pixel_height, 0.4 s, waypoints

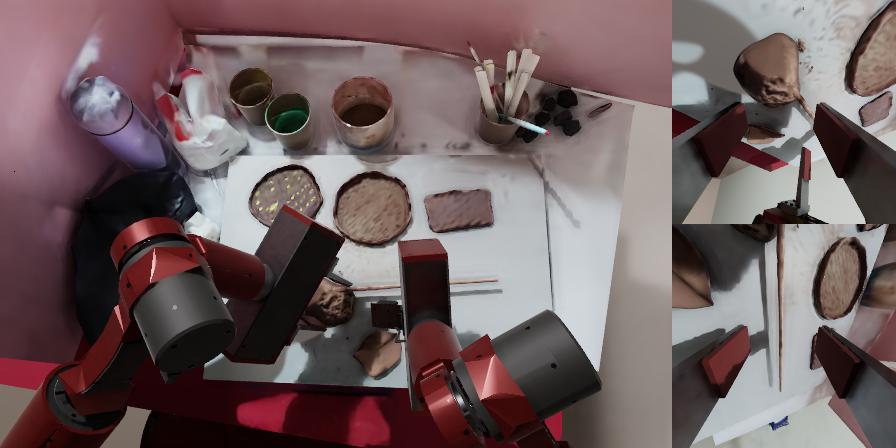R 31 653 123, -3 89 46, -4 -46 89, 55. L -77 655 115, 37 93 2, 52 -22 82, 56. Camera 731, -10 95 31, 99 10 0

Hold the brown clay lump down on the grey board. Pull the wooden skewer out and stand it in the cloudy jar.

R415288051500500500465 L330302054499499500444
